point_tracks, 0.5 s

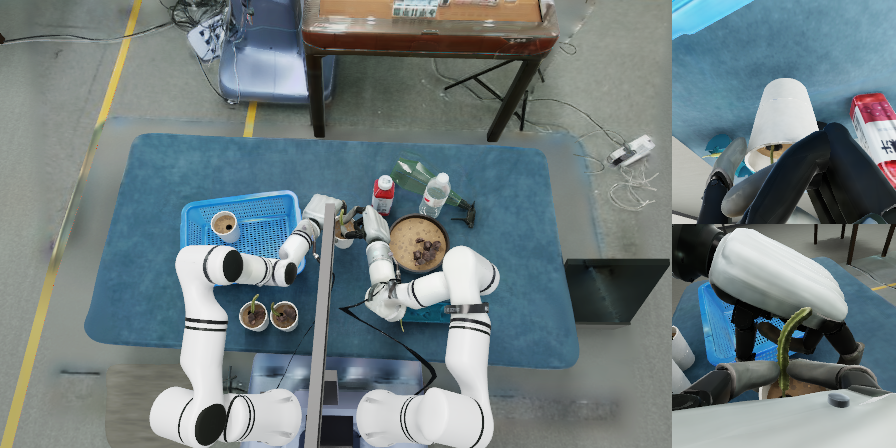R 18 3 1203, -86 -3 52, 30 -84 45, 6, tips -4 102 108, -18 106 142, -21 81 87, -36 80 73, -52 81 66. L 5 10 1250, 49 46 74, 27 -89 37, 70, tips 5 79 136, 16 140 148, 23 71 93, 31 80 72, 46 87 62. Camera 1314, -2 -38 -93
0: (383.7, 226.4, 1.141)
1: (341.2, 229.2, 1.197)
2: (344.0, 221.1, 1.209)
3: (-0.004, 0.102, 0.108)
4: (-0.018, 0.106, 0.142)
5: (-0.021, 0.081, 0.087)
6: (-0.036, 0.080, 0.073)
7: (-0.052, 0.081, 0.066)
10: (315.1, 206.6, 1.161)
11: (342.2, 213.2, 1.267)
12: (333.3, 242.5, 1.234)
13: (0.005, 0.079, 0.136)
14: (0.016, 0.140, 0.148)
15: (0.023, 0.071, 0.093)
16: (0.031, 0.080, 0.072)
17: (0.046, 0.087, 0.062)

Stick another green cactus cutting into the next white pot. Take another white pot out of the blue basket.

0: (383.5, 228.5, 1.154)
1: (341.6, 230.8, 1.210)
2: (344.0, 223.8, 1.220)
10: (315.0, 206.7, 1.161)
11: (341.0, 217.3, 1.262)
12: (334.6, 238.2, 1.238)
